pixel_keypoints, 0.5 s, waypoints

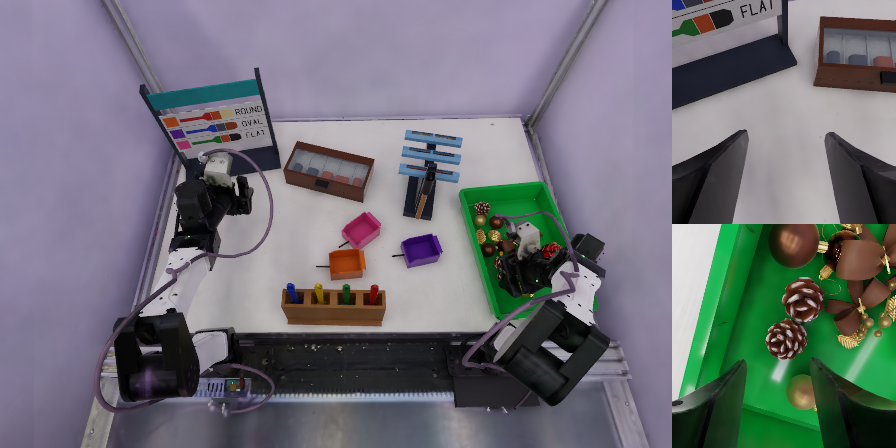R 432 132 956, -25 -6 97, 90 -39 21, 51. L -242 -90 947, 20 -67 71, 98 17 -12, 64. Camera 973, -3 -48 -88

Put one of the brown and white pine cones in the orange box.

R702590534658582533679568529 L381494500419449499385441500
